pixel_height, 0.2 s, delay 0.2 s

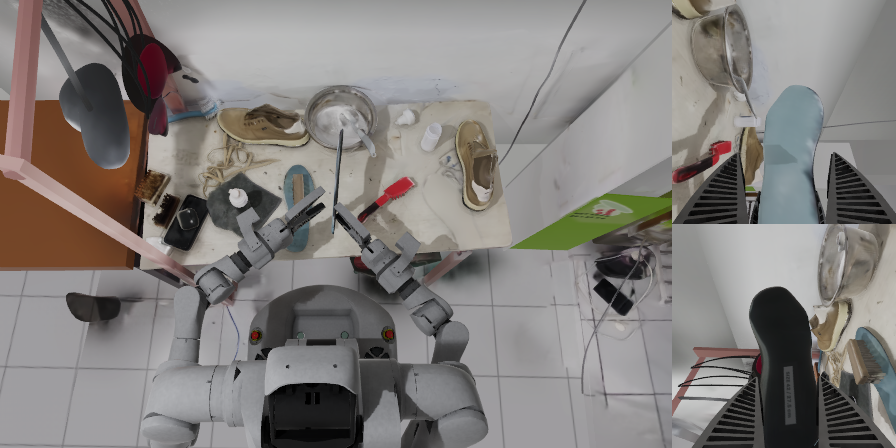R 26 1091 364, -65 2 76, 3 100 0, 64. L -26 1093 402, 76 1 65, 0 -100 0, 102. Camera 1302, 1 96 29, 100 -1 0

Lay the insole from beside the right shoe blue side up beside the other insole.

R340214210500500500466 L335195209500499500501
